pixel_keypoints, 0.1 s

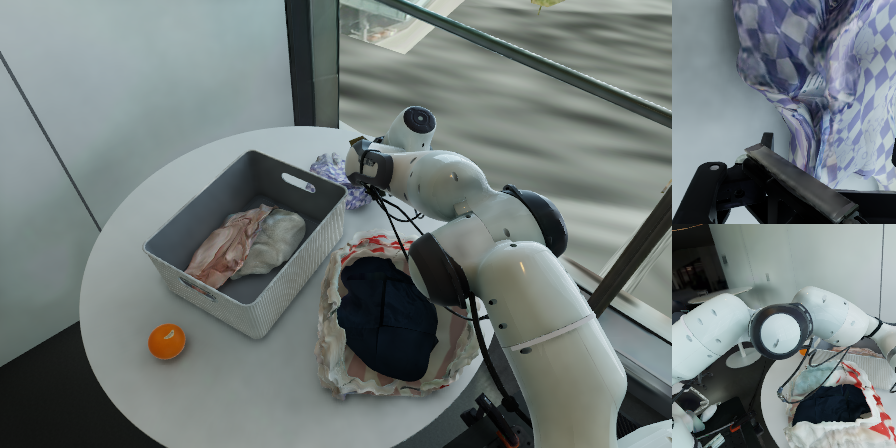R 119 -131 1329, -15 25 96, -31 -93 19, 87. Camera 969, 0 -65 -76

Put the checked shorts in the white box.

R554406518548453518536404515
